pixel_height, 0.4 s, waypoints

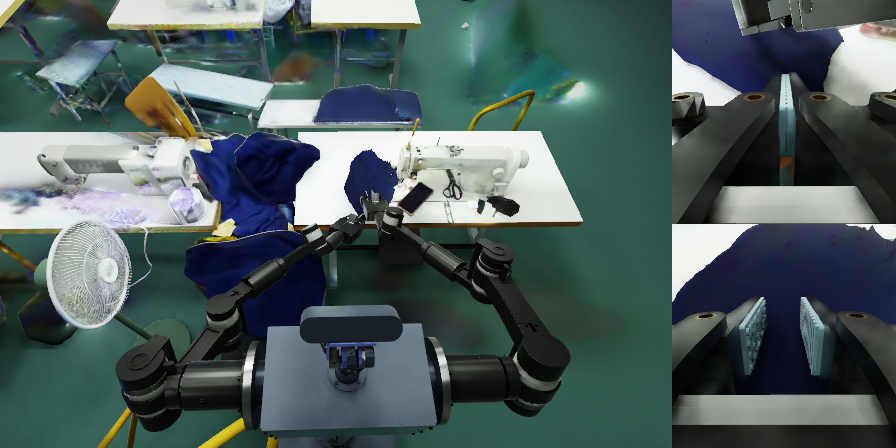R 167 1211 947, -9 48 87, 99 1 10, 24. L 132 1214 834, 46 48 75, 87 -8 -48, 0. Camera 1234, 2 84 55, 100 -2 0

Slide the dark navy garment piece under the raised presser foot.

R372195023499503500502 L362216020
